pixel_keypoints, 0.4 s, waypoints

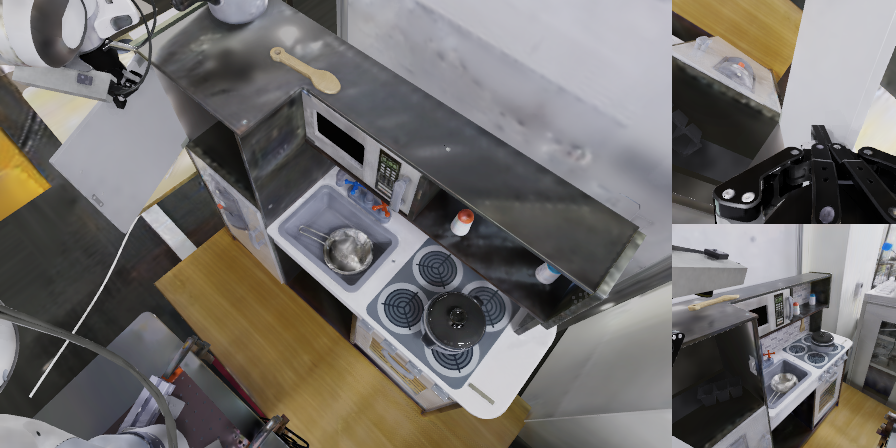R -399 -227 795, -10 34 93, -98 -21 -3, 0. Camera 952, 0 -45 -89

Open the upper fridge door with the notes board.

R257247508289318506275313505
